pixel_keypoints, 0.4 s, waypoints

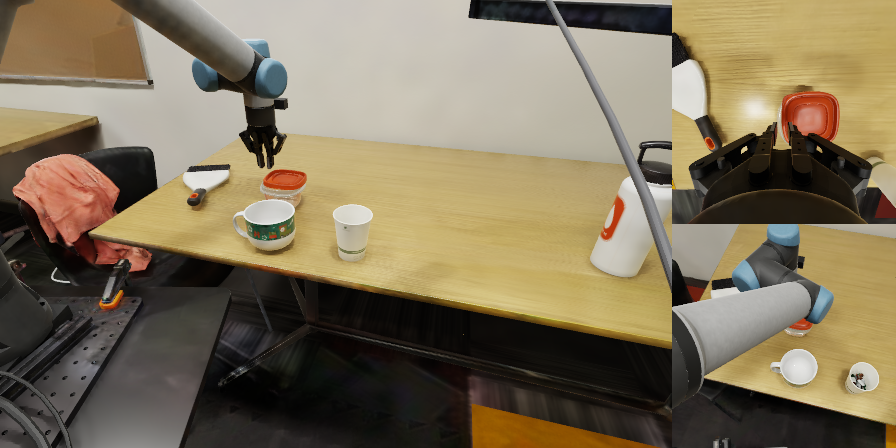R -195 -174 1035, 0 85 52, 96 14 -24, 18. Camera 518, 0 -86 -52

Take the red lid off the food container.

R427357514424420513439422513
